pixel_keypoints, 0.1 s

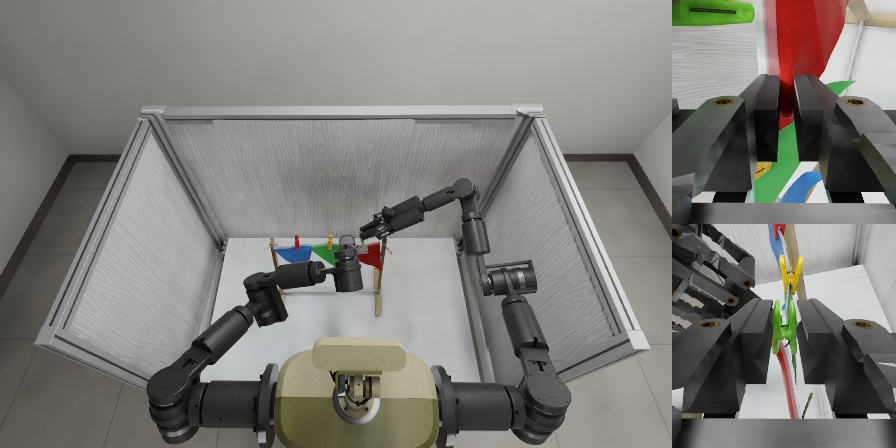R 96 28 1226, -81 39 44, 5 -69 72, 15. L 51 90 1257, 8 5 100, 15 99 -6, 8. Camera 1543, -1 -56 -83

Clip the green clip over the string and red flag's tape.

R561492501529517504529509499 L514540501516543501515534501
